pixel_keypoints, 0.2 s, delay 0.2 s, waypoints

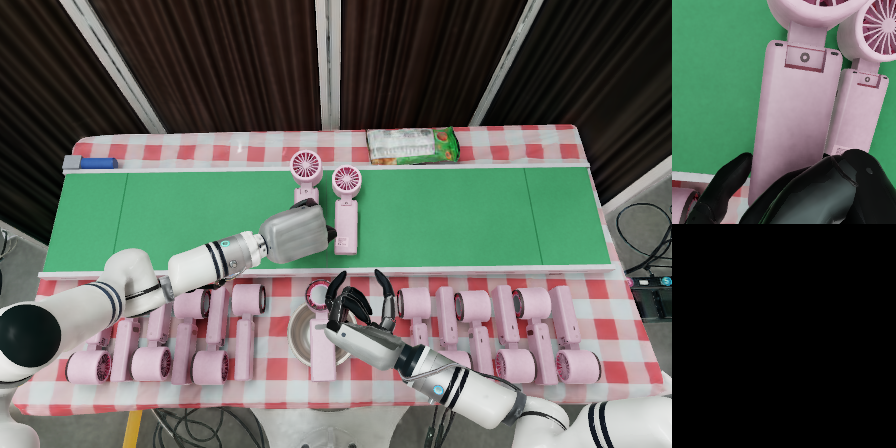R 37 76 663, 11 -73 68, -97 7 24, 44, tips -30 95 116, -47 129 134, -42 84 79, -49 82 58, -69 84 49. L -56 10 812, 6 12 99, 99 -17 -4, 46, tips 17 93 119, 37 130 140, 40 86 94, 46 86 65, 62 90 52. Camera 889, 0 -37 -93

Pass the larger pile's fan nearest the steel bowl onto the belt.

R517684499547574498502578501t500501499i500499500 L465516565484522556462528555t500500500i500500500
